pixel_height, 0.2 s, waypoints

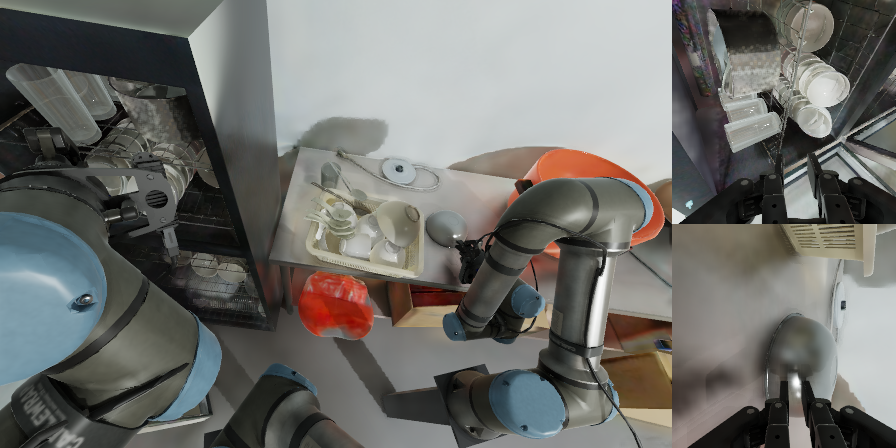R 530 789 478, -14 50 85, -7 -87 50, 16. L -312 293 251, -52 50 69, 10 84 -53, 26. Camera 838, 8 82 56, 99 -10 0

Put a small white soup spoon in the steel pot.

R463244065496500499499 L081178545500500500499
